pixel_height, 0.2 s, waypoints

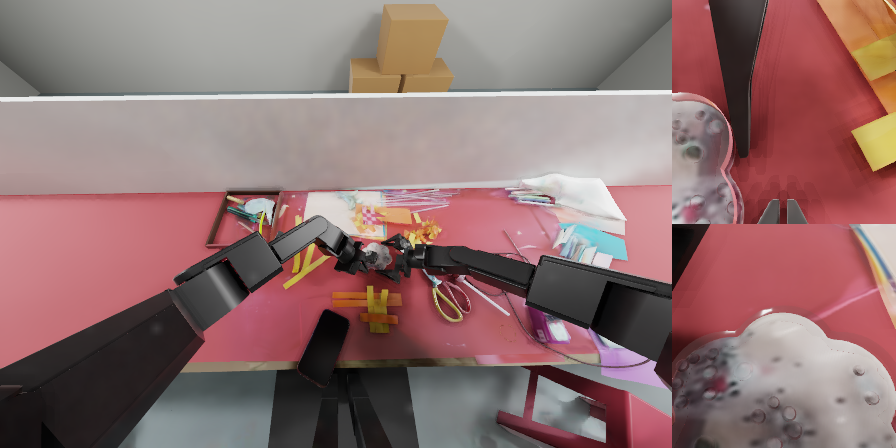R 154 605 213, -80 55 25, 30 0 95, 100. L 92 599 166, 63 71 -31, -44 0 -90, 3. Base. Camera 617, 0 87 49, 100 0 0

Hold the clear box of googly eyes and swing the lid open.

R384257014500500500501 L365269016500500500499 B500500500
